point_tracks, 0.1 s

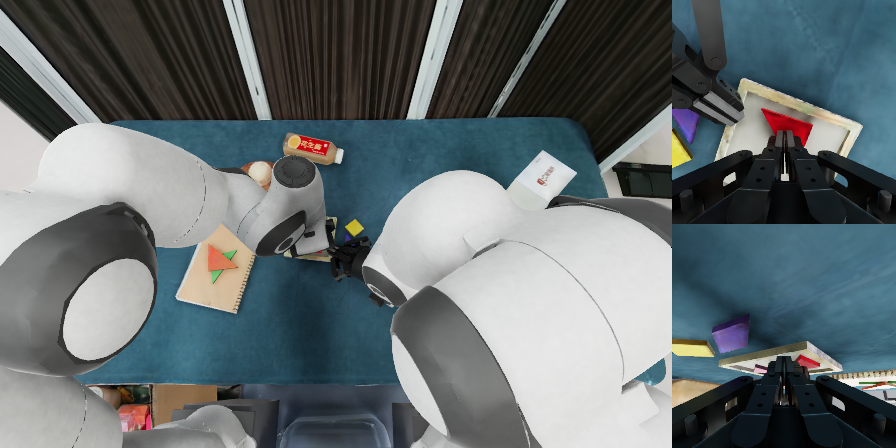R -5 64 890, -62 -22 76, -64 70 -31, 1. L -63 41 901, 1 39 92, -97 23 -9, 1. Camera 867, -1 -41 -91
0: (367.8, 265.7, 0.799)
1: (336.9, 247.3, 0.893)
2: (331.3, 253.7, 0.886)
10: (306.0, 221.4, 0.790)
11: (306.1, 241.9, 0.900)
12: (314.6, 239.8, 0.902)

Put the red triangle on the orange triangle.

0: (368.2, 271.8, 0.819)
1: (338.5, 254.6, 0.915)
2: (333.5, 260.5, 0.909)
10: (306.3, 220.7, 0.781)
11: (306.2, 242.3, 0.889)
12: (314.3, 240.4, 0.891)
